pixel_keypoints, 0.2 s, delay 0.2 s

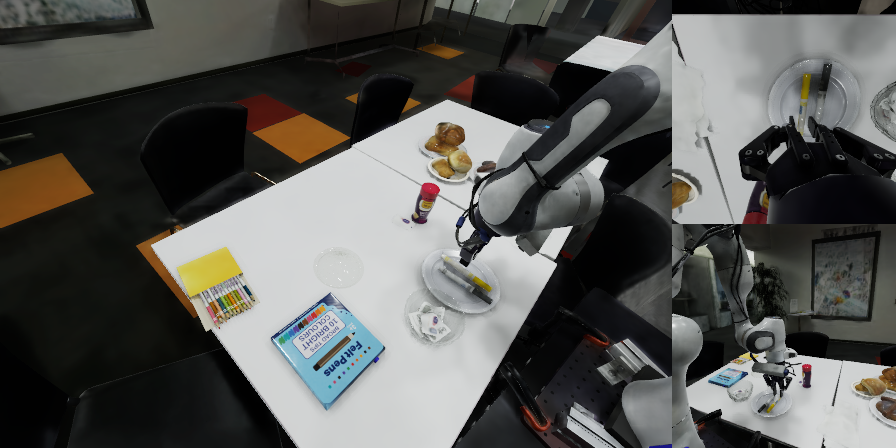R 323 83 735, -6 70 71, -72 46 -51, 31. Camera 607, 8 -70 -71

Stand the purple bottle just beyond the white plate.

R640413498625469495615481500
